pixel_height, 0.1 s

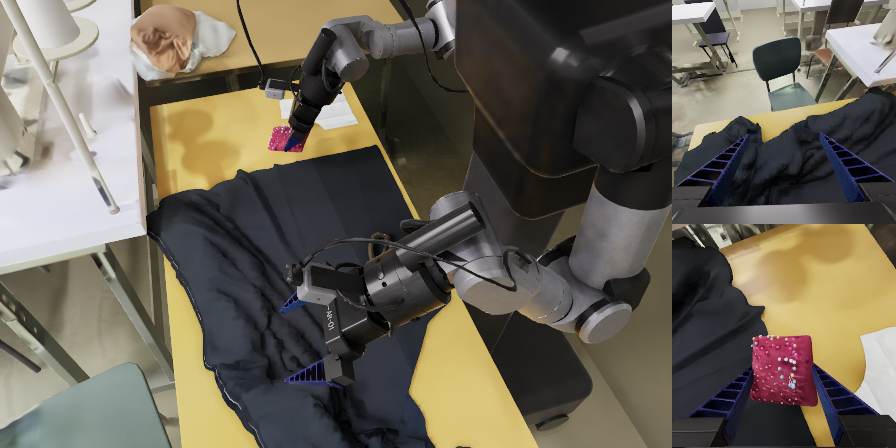R -119 824 962, -52 85 5, 9 0 100, 76. L -66 636 321, -82 56 -11, -13 1 99, 103. Camera 904, 0 77 64, 100 0 0

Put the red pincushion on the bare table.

R281129081500509501459
